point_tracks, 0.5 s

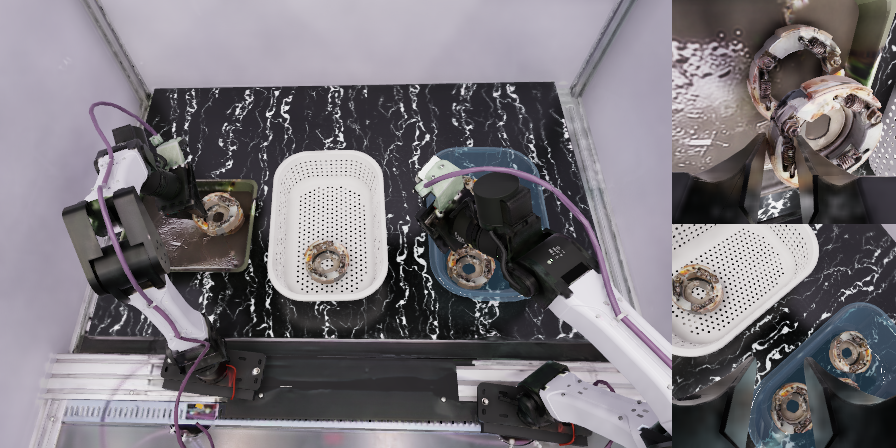R 162 -16 807, -52 -35 78, 65 -75 10, 41. L -302 -26 1041, 33 16 93, 93 -22 -29, 25. Camera 973, -4 -48 -88
0: (486.0, 241.1, 0.713)
1: (420.2, 227.9, 0.804)
2: (443.0, 200.8, 0.810)
10: (160.4, 200.9, 0.930)
11: (206.3, 209.5, 1.035)
12: (188.7, 214.3, 1.048)

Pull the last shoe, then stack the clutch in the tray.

0: (486.0, 241.1, 0.713)
1: (420.2, 227.8, 0.804)
2: (443.0, 200.8, 0.810)
10: (163.4, 195.1, 0.952)
11: (202.4, 203.8, 1.062)
12: (194.7, 205.6, 1.068)
